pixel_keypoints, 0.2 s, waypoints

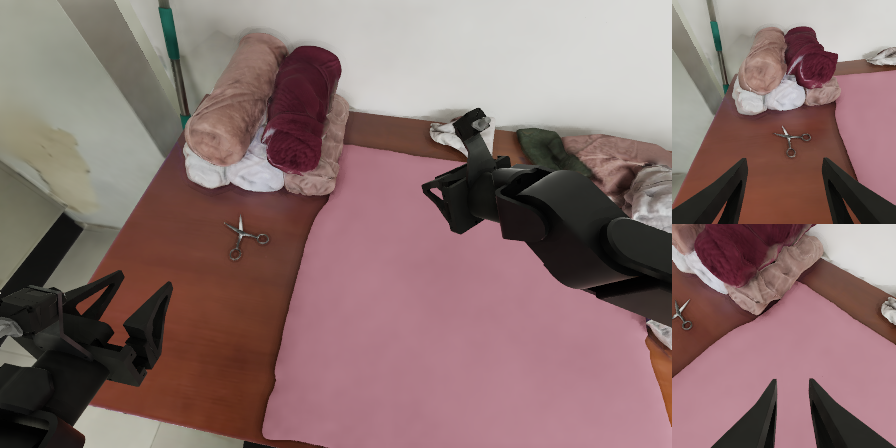R 150 -58 454, -40 -24 89, 85 -47 25, 24. L -229 73 349, 15 -64 75, 97 22 0, 57. Base. Camera 567, 1 -51 -86

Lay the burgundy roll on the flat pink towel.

R684462490597448489623428491 L220741501343597512273575512 B500500500
